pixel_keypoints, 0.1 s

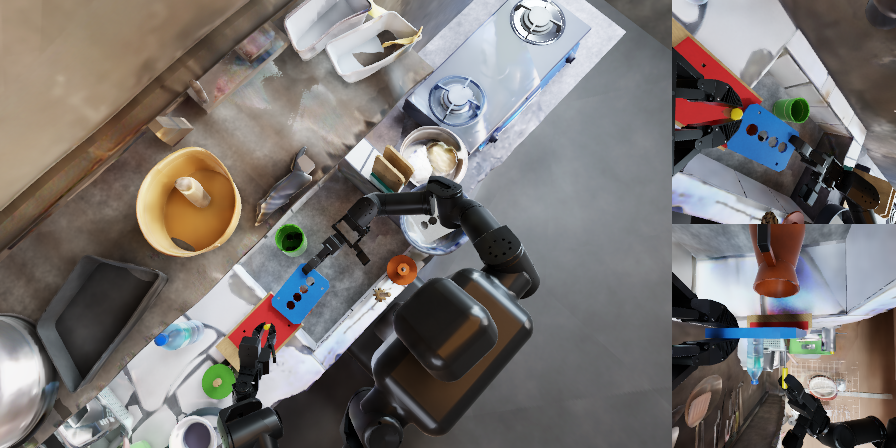R -99 155 1284, -74 67 -7, -5 -15 -99, 12. L -205 311 1136, 10 -48 87, 99 14 -4, 16. Camera 1472, 0 -19 -98

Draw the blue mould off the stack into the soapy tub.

R497530442471567452469567460 L415735472430683475423682474
